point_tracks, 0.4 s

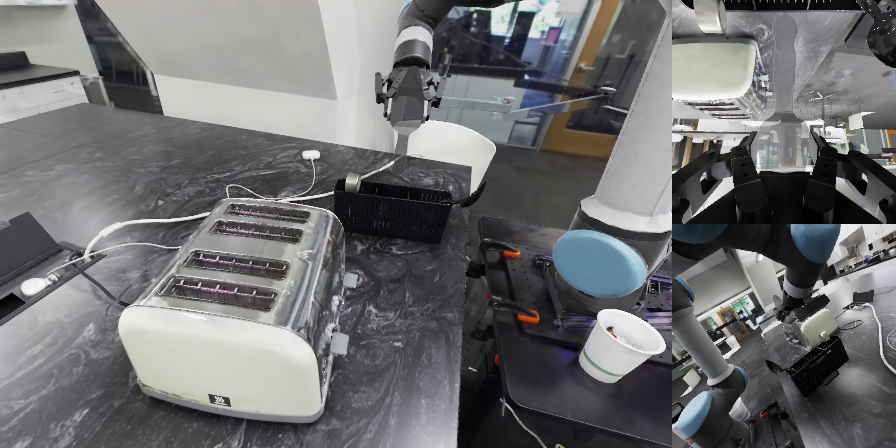R 129 -203 595, -17 89 -43, 98 12 -14, 53. Camera 462, 3 -82 -57
0: (411.2, 68.2, 0.647)
1: (386.5, 111.3, 0.600)
2: (427.0, 114.4, 0.590)

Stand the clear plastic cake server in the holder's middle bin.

0: (405.8, 99.2, 0.686)
1: (392.4, 142.8, 0.637)
2: (409.8, 144.3, 0.633)
